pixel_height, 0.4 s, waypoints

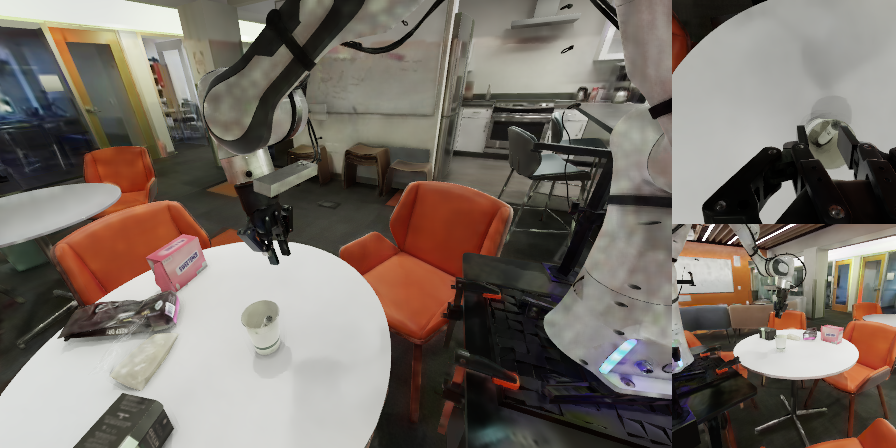R -134 327 470, 19 97 -13, -50 -1 -87, 33. Camera 587, -2 48 88, 100 4 0

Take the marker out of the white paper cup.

R250293164494519488501
